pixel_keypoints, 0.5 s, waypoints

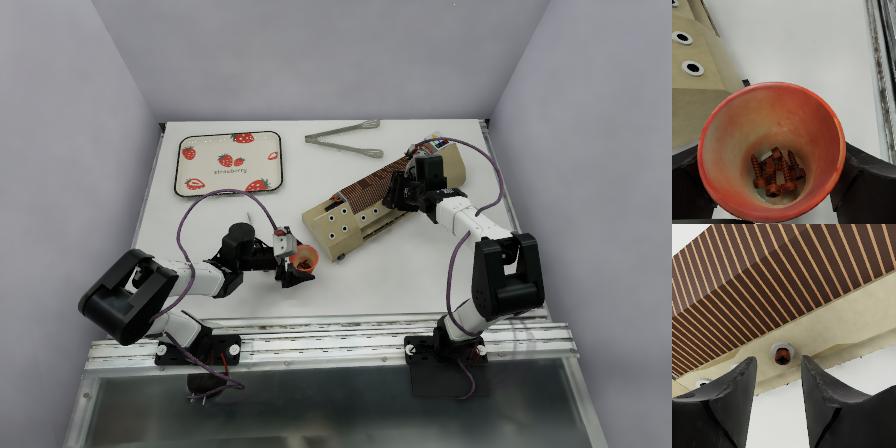R 152 -63 1027, -36 -19 91, 92 6 38, 33. L -69 101 946, 96 0 29, 15 85 -50, 65. Camera 958, 3 -50 -86

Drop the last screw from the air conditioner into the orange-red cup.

R577478507545466506563469508 L426561500474575507473543493
